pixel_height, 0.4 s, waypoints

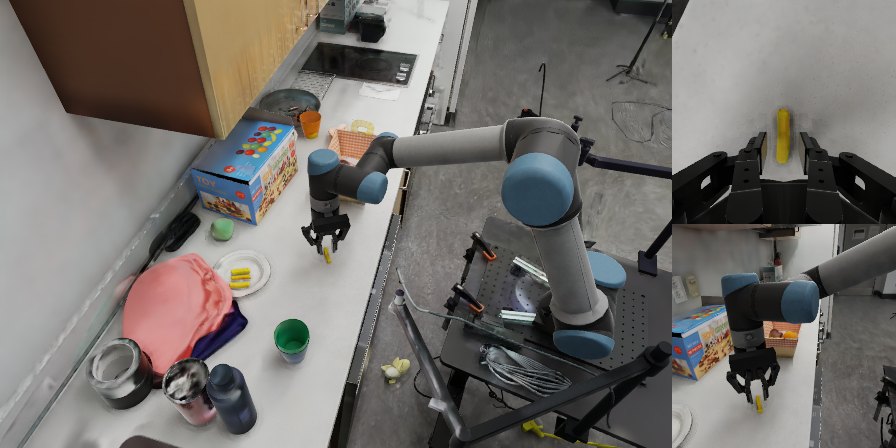R -25 957 798, 2 99 -10, -97 0 -23, 30. Camera 1188, 0 73 68, 100 0 0

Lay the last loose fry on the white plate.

R327251217500500499500
